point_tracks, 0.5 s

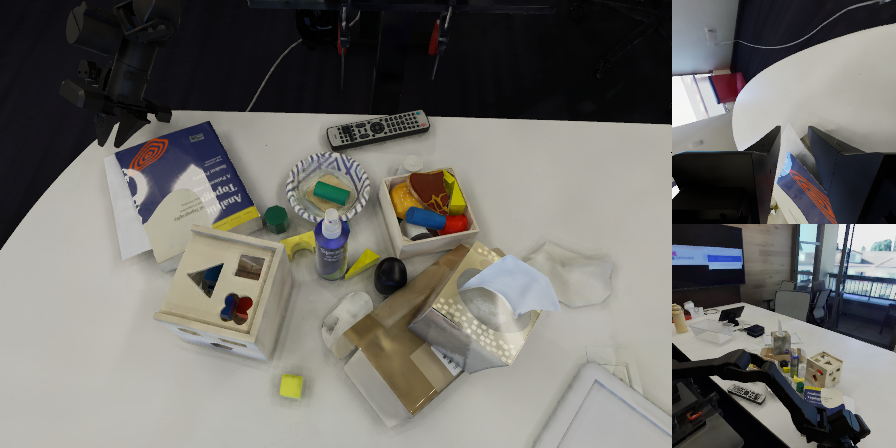R -413 -152 789, -42 86 28, 44 -7 89, 27. Camera 693, 0 -45 -89
0: (129.5, 78.5, 0.755)
1: (98.4, 139.7, 0.768)
2: (122.0, 142.3, 0.810)

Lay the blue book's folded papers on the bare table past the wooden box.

0: (129.7, 84.2, 0.760)
1: (98.7, 144.8, 0.773)
2: (122.0, 147.2, 0.814)
